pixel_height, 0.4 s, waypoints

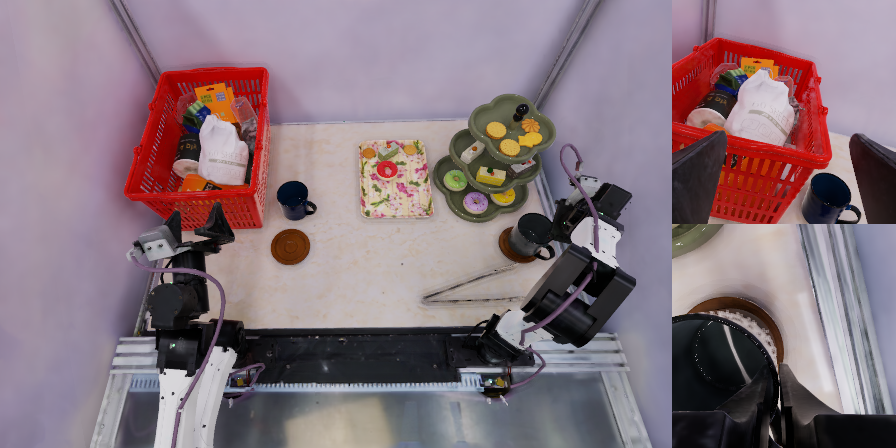R 525 855 449, 18 78 60, 96 0 -28, 7. L -297 608 375, -15 -31 94, 97 -25 8, 86. Camera 954, -3 87 49, 100 4 0

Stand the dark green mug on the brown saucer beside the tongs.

R550234088496501502493 L195212345500500500500
